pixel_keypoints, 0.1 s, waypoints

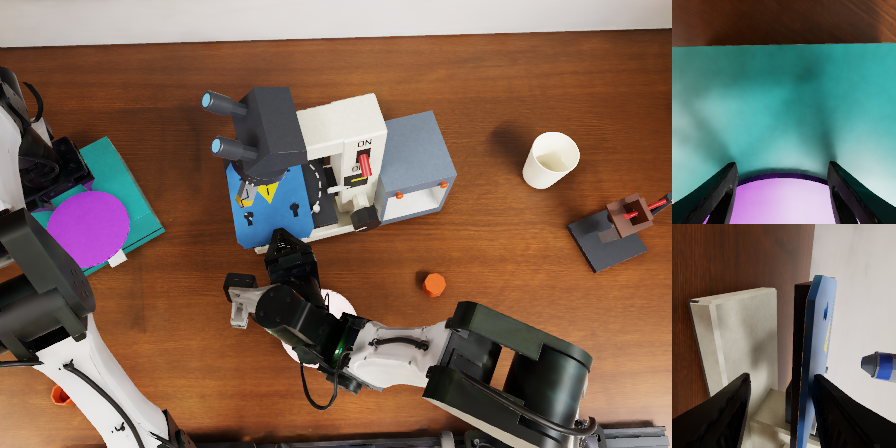R -81 31 841, -31 -69 66, -6 -67 -74, 41. L -413 -46 860, -3 35 94, 84 -50 21, 58. Camera 888, 1 -37 -93

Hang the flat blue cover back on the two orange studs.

R470631488452553487446518491 L197402500257439499211473501
